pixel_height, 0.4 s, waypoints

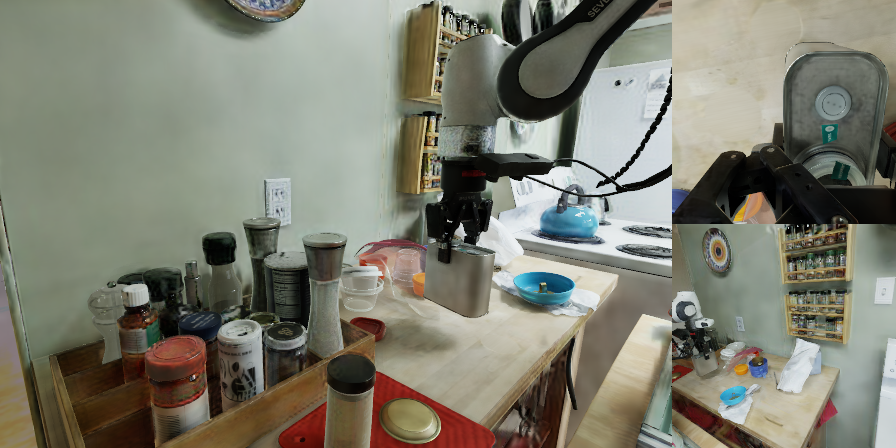R 215 176 592, 0 100 0, -85 0 -52, 61. Camera 321, 0 20 98, 100 -1 0

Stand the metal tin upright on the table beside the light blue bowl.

R510254135499491500460
